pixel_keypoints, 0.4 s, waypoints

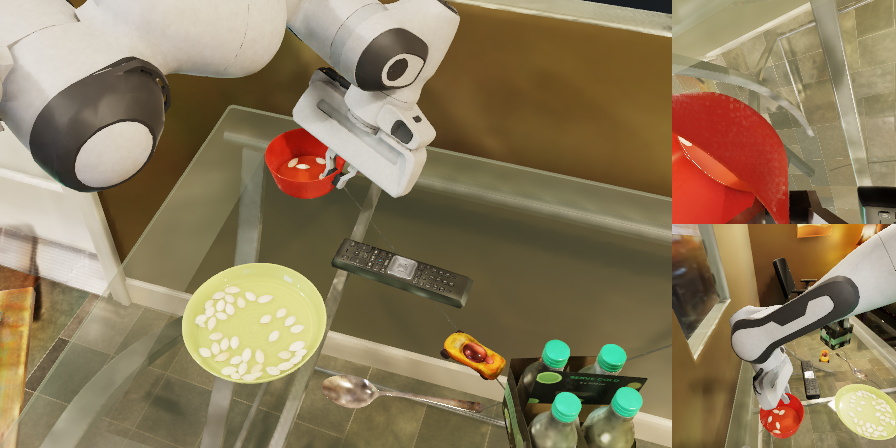R 0 -69 1048, -46 75 48, 76 61 -24, 3. Camera 801, 0 -67 -74

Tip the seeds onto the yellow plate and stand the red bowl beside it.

R539325498494422498504434499
